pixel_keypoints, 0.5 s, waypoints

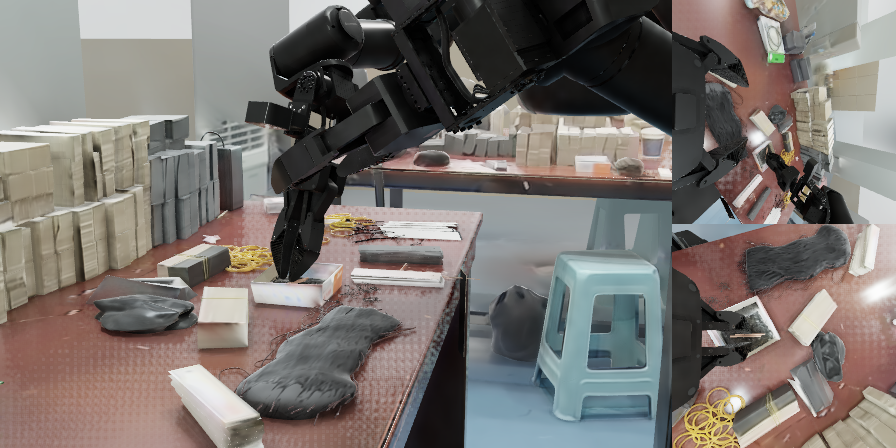R -65 66 1151, -24 97 -3, -72 -16 68, 15. L -32 -39 815, -64 43 64, 62 -20 76, 92. Camera 354, 0 -97 -23

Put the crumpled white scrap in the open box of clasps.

R464396528445520530431511539
